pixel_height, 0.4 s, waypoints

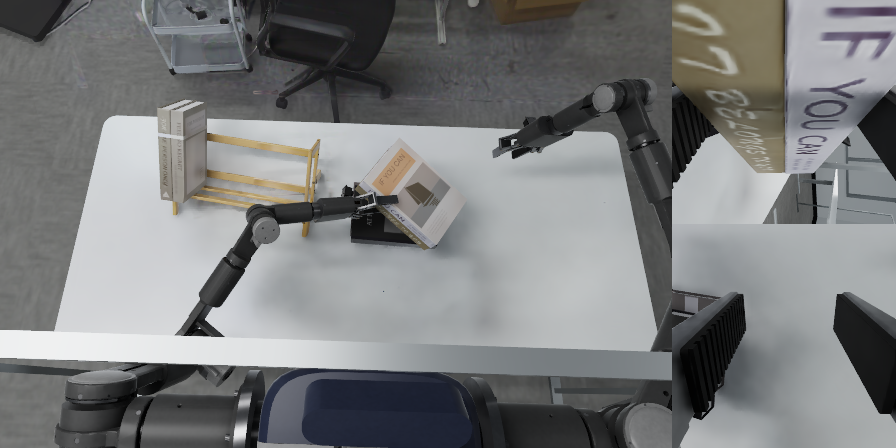R 458 1049 581, -21 96 17, 98 20 6, 48. L 149 1063 443, 94 28 21, 30 -95 -7, 63. Camera 1269, 1 94 34, 100 -1 0

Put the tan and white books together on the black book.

R506154220500500500502 L395224156499471478496
